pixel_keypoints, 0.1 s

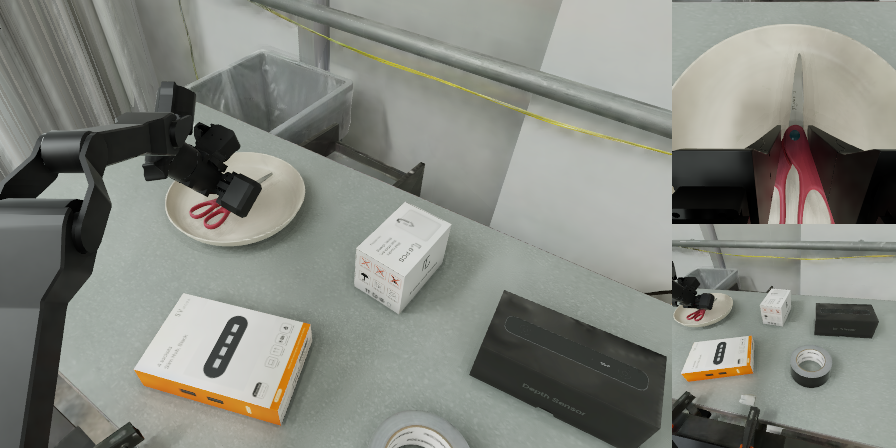R -186 -56 835, 34 26 90, 81 41 -42, 21. Camera 581, 0 -72 -70

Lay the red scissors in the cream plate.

R359427516395459509403465519
